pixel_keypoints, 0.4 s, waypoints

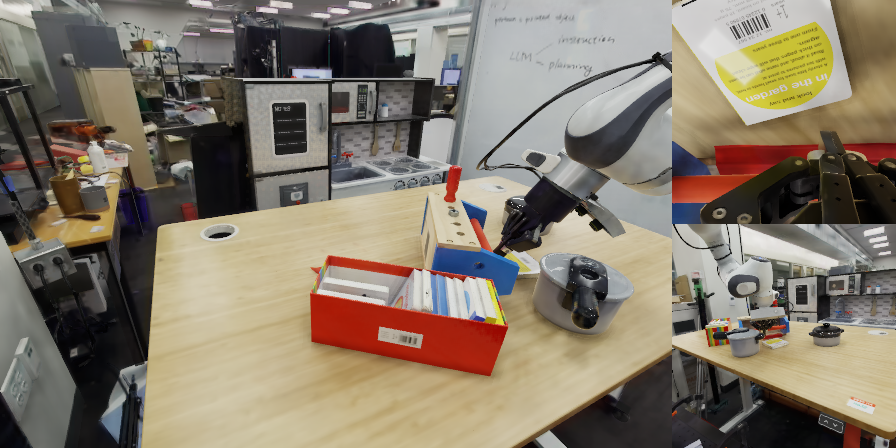R 333 62 663, -43 76 49, -24 43 -87, 1. Camera 392, 2 -89 -45

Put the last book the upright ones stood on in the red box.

R696490521653551521655559522
